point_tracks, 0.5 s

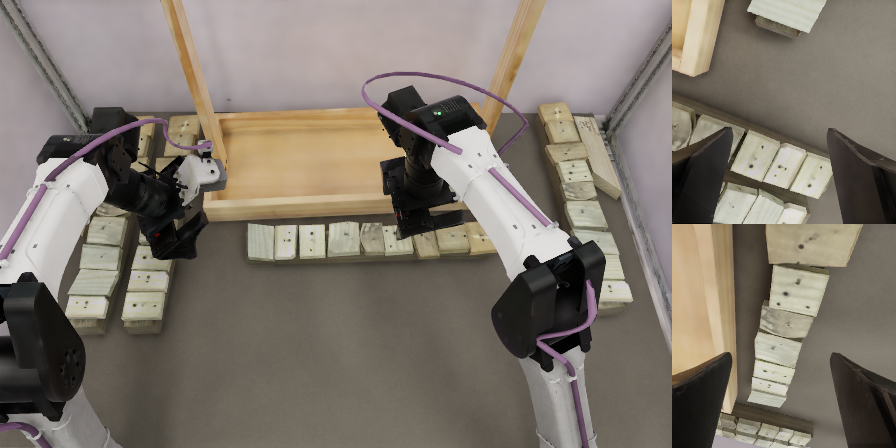R 105 -20 860, 9 36 93, 21 90 -37, 80. L -244 12 841, 50 28 82, 39 78 -50, 79. Camera 875, -1 -51 -86
0: (400.4, 180.1, 0.748)
1: (391.1, 185.7, 0.878)
2: (406.6, 239.3, 0.841)
10: (124.7, 209.0, 0.742)
11: (193.7, 255.9, 0.816)
12: (179.0, 208.1, 0.866)

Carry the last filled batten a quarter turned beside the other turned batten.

0: (377.1, 190.7, 0.798)
1: (374.9, 202.9, 0.927)
2: (377.0, 253.0, 0.879)
10: (84.8, 241.7, 0.695)
11: (172.6, 257.0, 0.785)
12: (133.4, 219.0, 0.820)
